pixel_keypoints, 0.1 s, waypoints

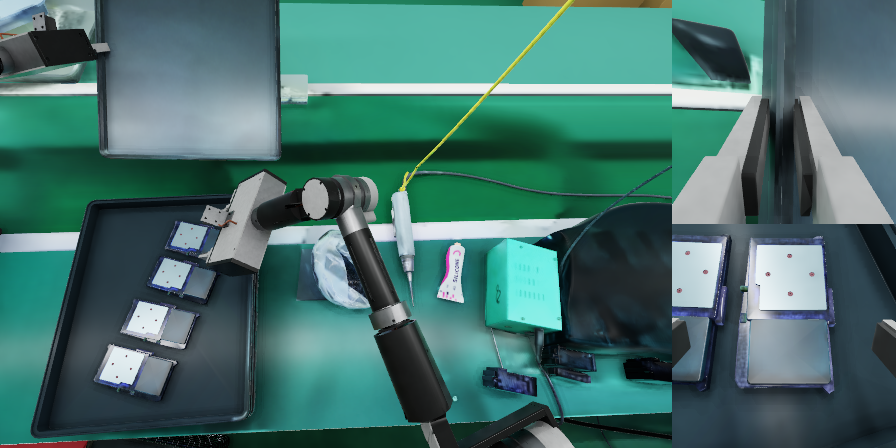R -218 20 619, -68 17 71, 21 -88 42, 76. L -431 -318 626, 27 -51 82, 95 -2 -33, 9. Camera 741, 4 -42 -91

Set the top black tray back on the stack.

R412498495369554495389478498 L199250501268238503260241498
